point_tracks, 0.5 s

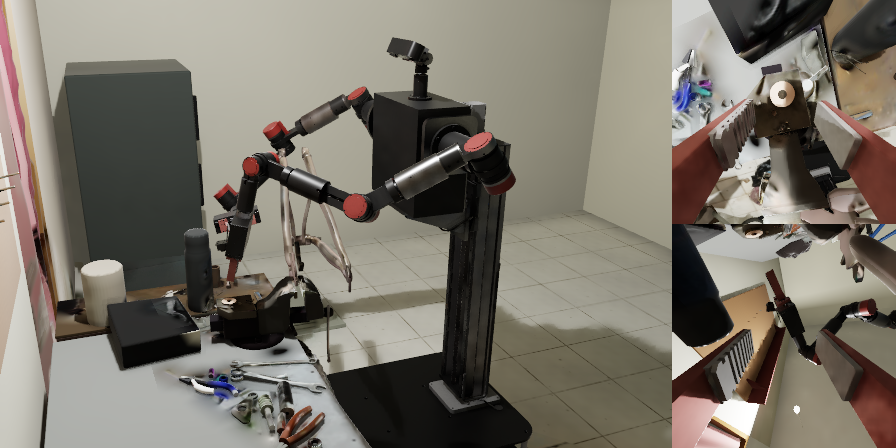R -290 5 1952, 15 17 -97, 96 -25 10, 50. L -271 125 1735, -22 92 34, 0 -35 94, 48. Camera 889, 0 -94 -34
0: (237.3, 218.8, 2.069)
1: (225.9, 228.6, 1.948)
2: (249.1, 222.6, 1.955)
10: (240.5, 230.1, 1.695)
11: (234.4, 266.7, 1.767)
12: (230.7, 277.3, 1.703)

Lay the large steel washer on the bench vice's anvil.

done
